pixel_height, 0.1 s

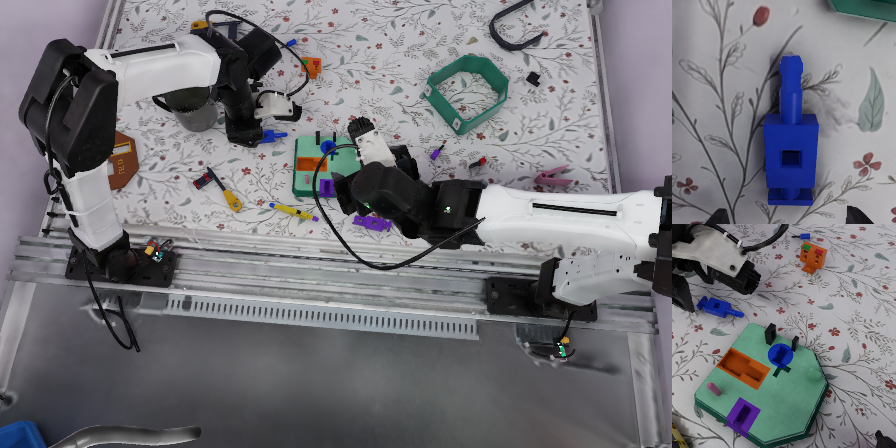R 45 696 331, -38 58 72, 88 -1 47, 93. L -172 820 466, 2 100 2, 13 2 -99, 56. Camera 854, 0 95 31, 100 -1 0

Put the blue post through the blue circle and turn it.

R360165158500500500500 L253137014497500502501
